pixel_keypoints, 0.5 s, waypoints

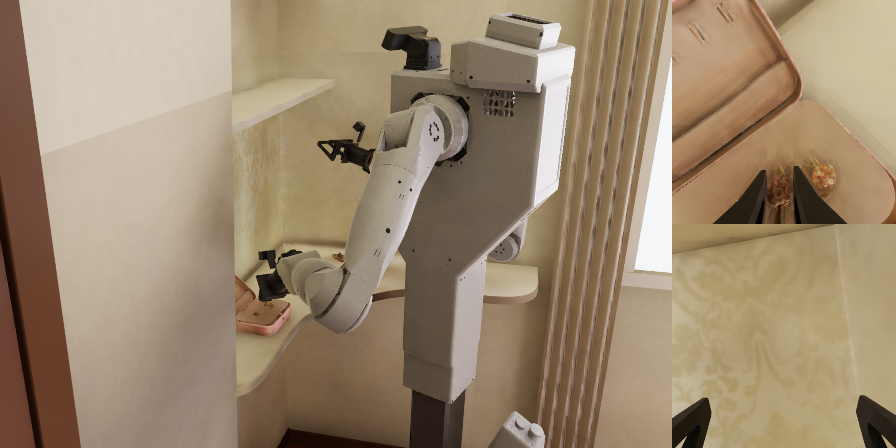R -31 -261 2089, -88 -38 27, 34 -13 93, 90. L -206 206 1825, -47 47 75, 83 -7 56, 16. Camera 891, 0 -94 -34

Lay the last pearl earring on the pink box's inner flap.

R523400500485381502495380498 L443594500431618498423620501
